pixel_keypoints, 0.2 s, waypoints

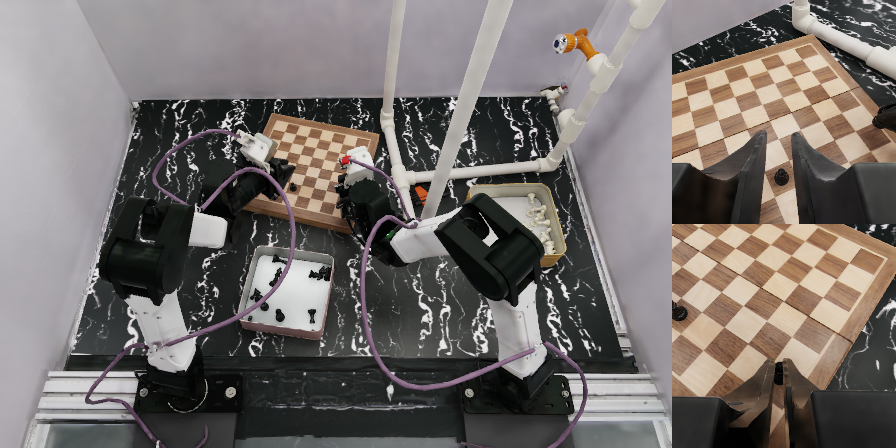R 20 -80 1082, -32 -64 70, 94 -30 16, 8. L -107 -127 1052, 63 -62 46, 77 55 -31, 18. Camera 969, -1 -51 -86

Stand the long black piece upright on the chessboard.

R528503506504454506513450505 L411461500457418501446406499
